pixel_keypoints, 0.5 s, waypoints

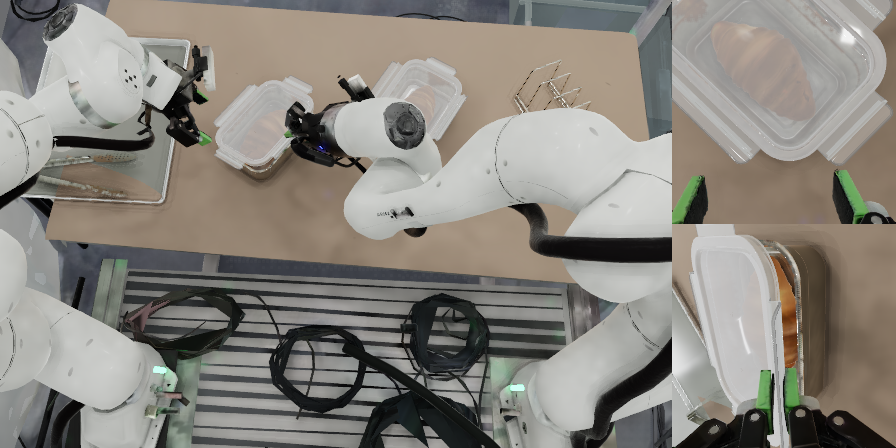R -79 -168 1161, -53 -8 84, 60 67 44, 6. L -248 -195 1167, 43 28 86, 15 92 -37, 80. Camera 1114, 1 -37 -93

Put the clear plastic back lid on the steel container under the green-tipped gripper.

R492372512457370512463382510 L333316503380391499375321501
